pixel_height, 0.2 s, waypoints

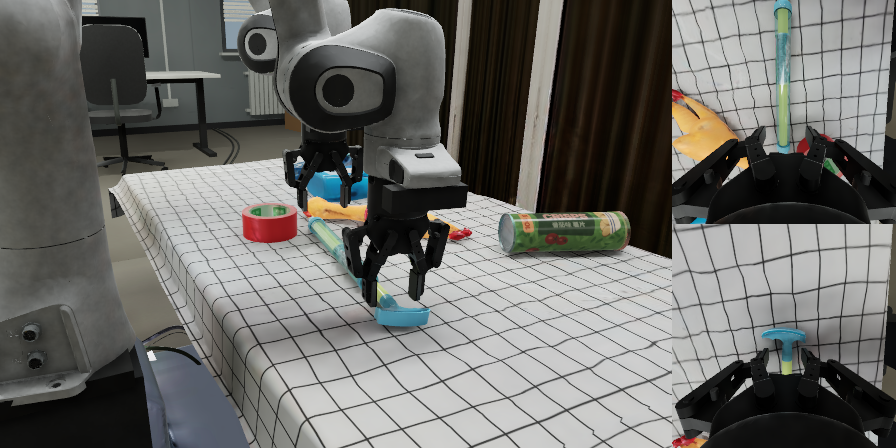R 75 296 618, -1 100 0, -95 -1 -32, 52. L -19 250 872, 0 100 0, -95 0 -31, 62. Camera 337, 0 32 95, 100 -1 0

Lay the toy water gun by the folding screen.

R391293038500500500501 L325212067500500500500
